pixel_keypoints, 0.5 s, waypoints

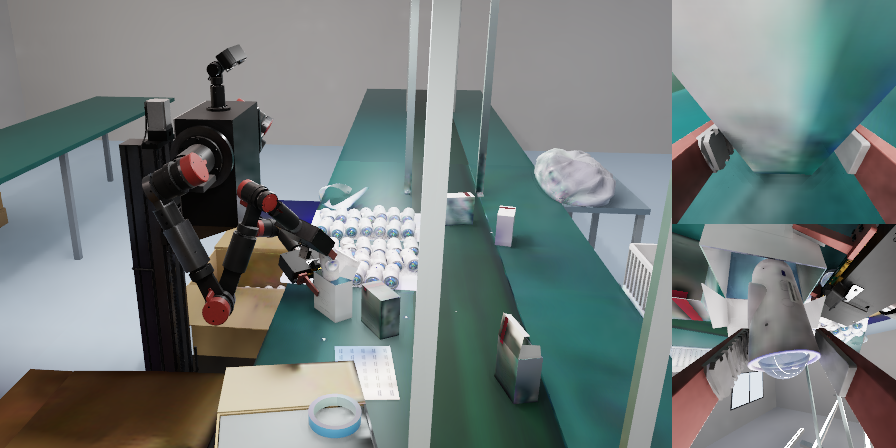R -29 75 1769, 46 44 77, -72 -32 61, 50. L -30 186 1856, 51 59 -62, -84 19 -51, 57. Camera 871, 0 -94 -34

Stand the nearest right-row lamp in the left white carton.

R478514510499552514491546500 L470557500479600501500592499
